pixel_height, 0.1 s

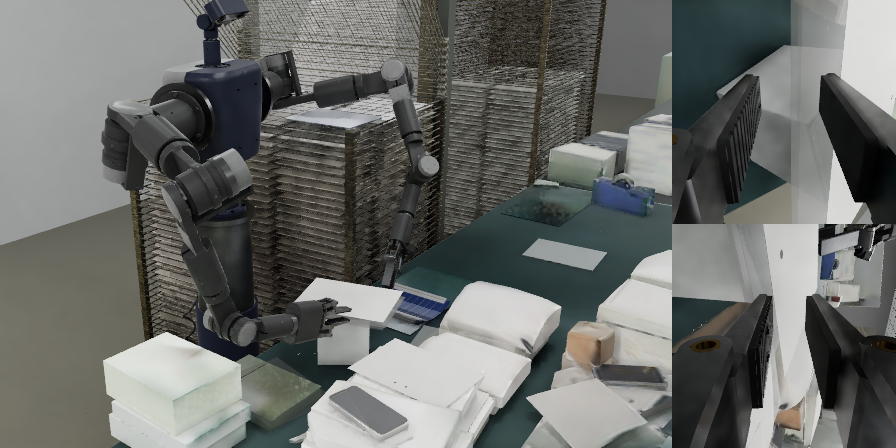R 18 786 1533, 60 27 75, 17 -96 21, 18. L 136 806 1746, -26 66 -70, -23 -75 -62, 31. Camera 951, 0 34 94, 100 0 0

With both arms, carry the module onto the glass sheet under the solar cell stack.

R341320154498496501501 L388284145500500500502
